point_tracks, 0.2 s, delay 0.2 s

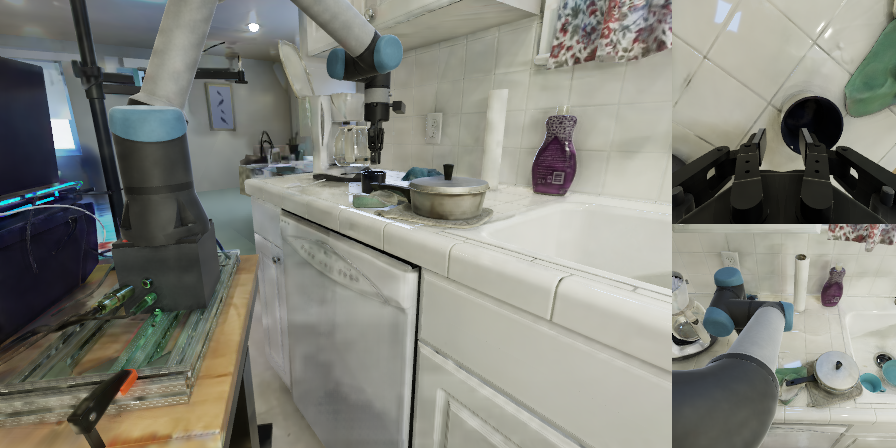R 121 -200 995, 0 98 22, -32 20 -93, 34. Camera 184, -2 -96 -28
0: (376.8, 116.8, 0.969)
1: (377.5, 158.0, 1.020)
2: (373.8, 158.4, 0.970)

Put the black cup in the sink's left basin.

0: (377.1, 122.6, 0.973)
1: (377.8, 163.4, 1.024)
2: (374.1, 164.0, 0.973)
